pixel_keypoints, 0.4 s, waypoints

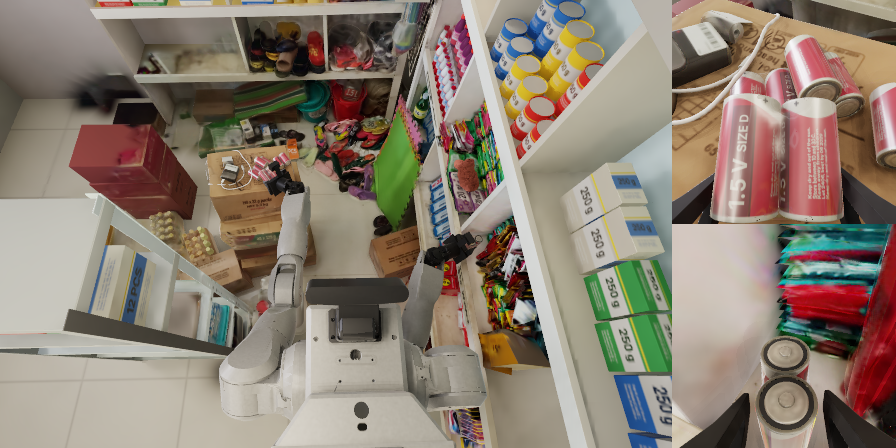R 531 77 1364, 86 -24 46, 42 84 -35, 45. L -288 -201 1527, -65 -34 68, 71 -58 40, 66. Camera 1358, 1 -39 -92

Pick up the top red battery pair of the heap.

R610542496627517498637542495 L450441468442422467429435470
